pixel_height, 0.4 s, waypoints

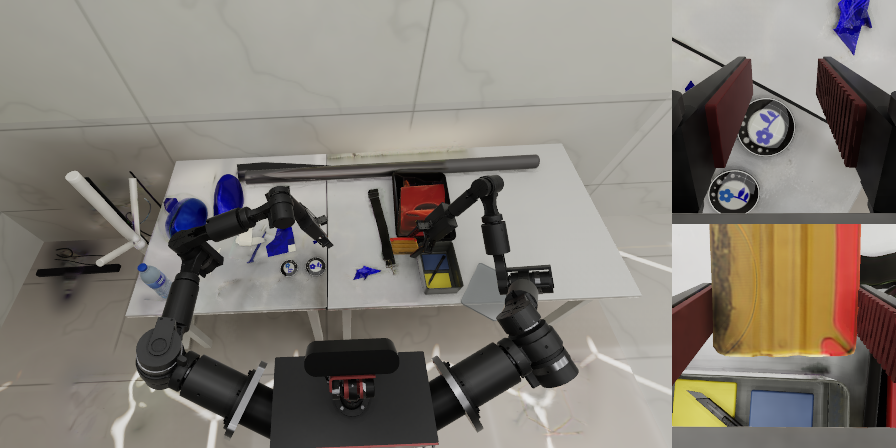R 251 1153 657, -46 88 -6, -7 3 100, 72. L -65 1088 652, 31 94 15, 49 -3 -87, 37. Camera 1289, -2 83 55, 100 3 0

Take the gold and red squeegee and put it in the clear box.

R448259108505506485494 L326240201500500500501
